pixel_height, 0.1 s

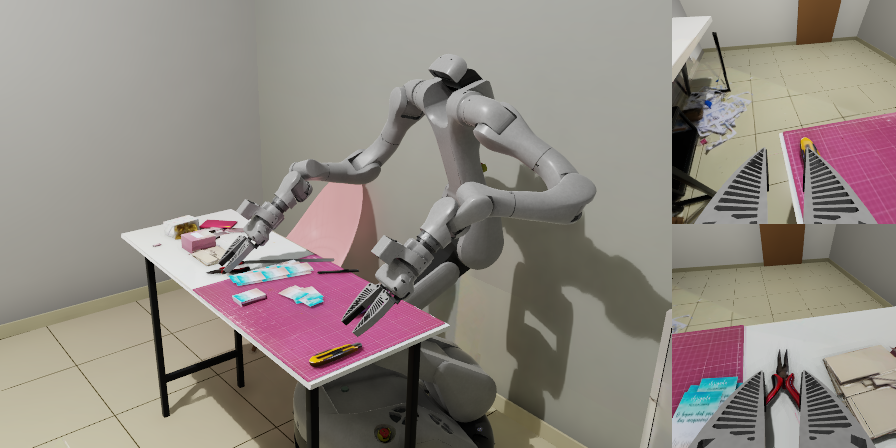R -346 816 1861, -66 67 -33, -45 0 89, 47. L 40 722 1309, -68 66 -32, -43 0 90, 47. Camera 841, 0 34 94, 100 0 0

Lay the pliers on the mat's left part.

R225266019500500500497 L354324119500500500501
